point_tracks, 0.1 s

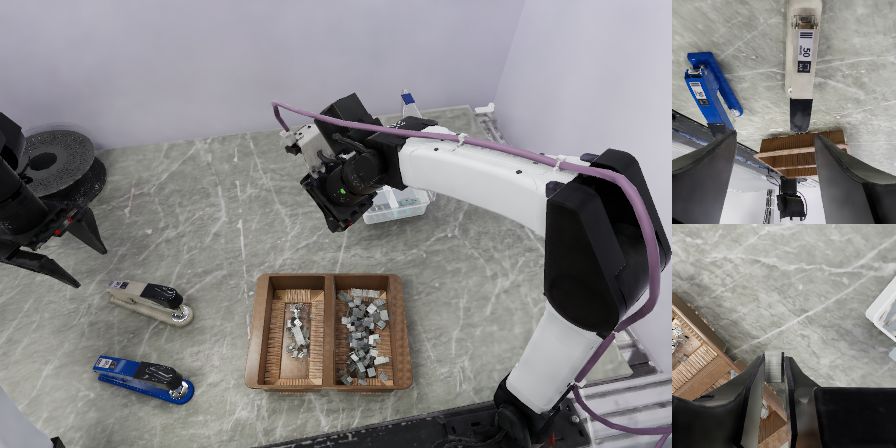R -2 -6 759, -41 24 88, 64 -62 46, 15. L -382 60 689, 17 68 72, 33 -72 60, 59. Camera 711, 0 -63 -77
0: (368.8, 200.3, 0.653)
1: (328.1, 227.2, 0.751)
2: (341.5, 214.2, 0.767)
10: (30.6, 207.9, 0.603)
11: (99.4, 244.0, 0.713)
12: (64.3, 284.9, 0.665)

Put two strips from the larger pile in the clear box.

0: (370.2, 175.0, 0.707)
1: (345.3, 195.9, 0.819)
2: (359.5, 188.7, 0.827)
10: (30.5, 207.9, 0.603)
11: (99.6, 243.8, 0.713)
12: (64.1, 285.1, 0.665)
